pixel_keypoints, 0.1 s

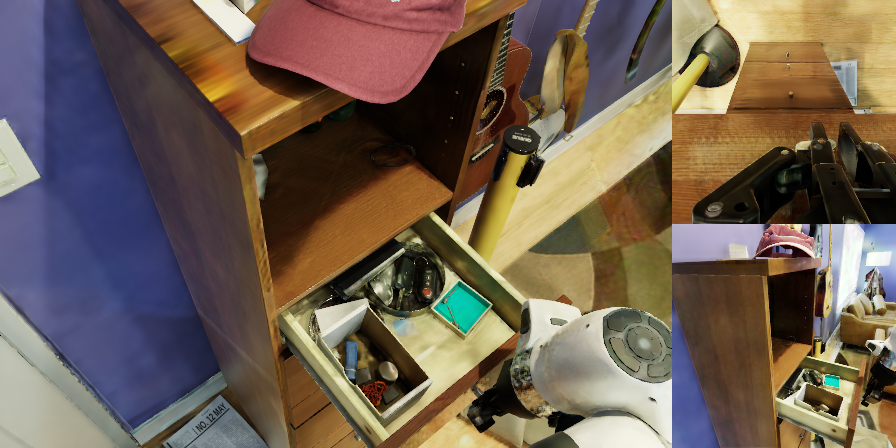R 205 244 844, -18 40 90, -79 48 -37, 12. Camera 764, 1 -56 -83

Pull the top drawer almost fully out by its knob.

R696760488661770489651782494
